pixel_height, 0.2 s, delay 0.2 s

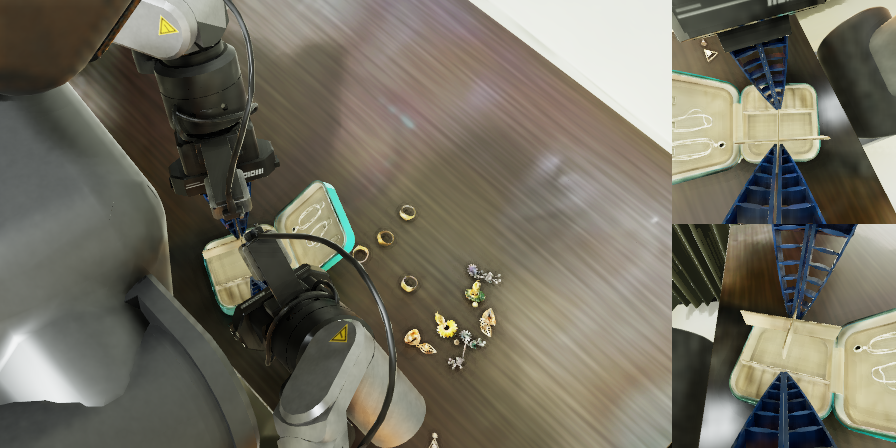R -94 925 390, -45 63 63, 82 0 58, 0. L -119 891 448, 16 86 -48, -95 0 -30, 2. Camera 955, 0 89 45, 100 0 0

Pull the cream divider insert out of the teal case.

R261282055497501499500 L210198064500499500498
